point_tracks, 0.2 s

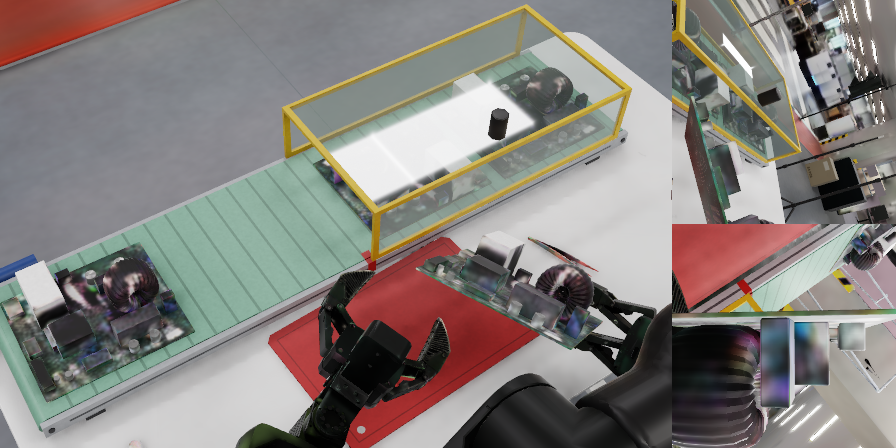R 278 95 1262, -80 -43 41, 35 -90 -26, 24. L 91 79 1167, 45 -58 68, 81 58 -5, 93. Camera 1128, 0 -65 -76
0: (631.2, 339.8, 1.212)
1: (539.9, 310.4, 1.267)
2: (553.5, 281.2, 1.256)
10: (368.5, 354.9, 1.086)
11: (448.5, 316.0, 1.165)
12: (372.7, 262.0, 1.170)

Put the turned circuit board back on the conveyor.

0: (632.4, 339.0, 1.206)
1: (546.1, 298.9, 1.260)
2: (550.8, 287.0, 1.249)
10: (368.4, 355.0, 1.086)
11: (448.4, 316.0, 1.164)
12: (372.7, 262.0, 1.170)
